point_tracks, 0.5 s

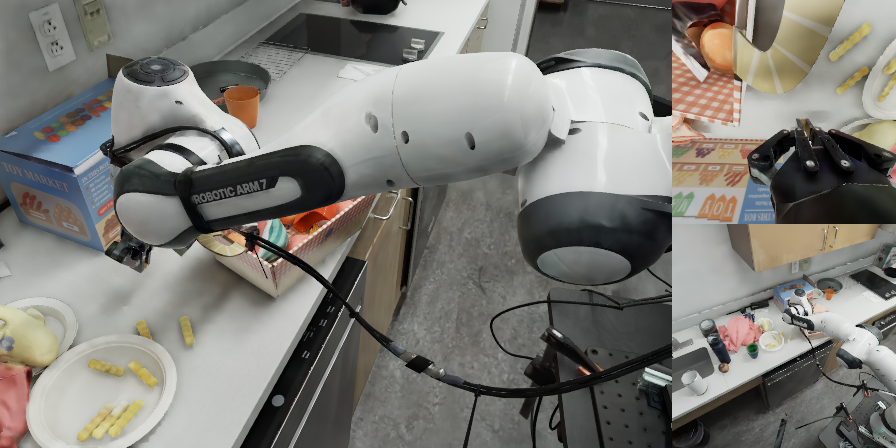R -301 57 808, -31 65 70, -35 60 -72, 11. Camera 819, 0 -76 -65
0: (144.3, 208.7, 0.724)
1: (146.0, 254.4, 0.819)
2: (133.3, 267.8, 0.796)

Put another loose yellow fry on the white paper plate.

0: (121.1, 242.1, 0.652)
1: (125.8, 290.6, 0.743)
2: (116.2, 300.6, 0.729)
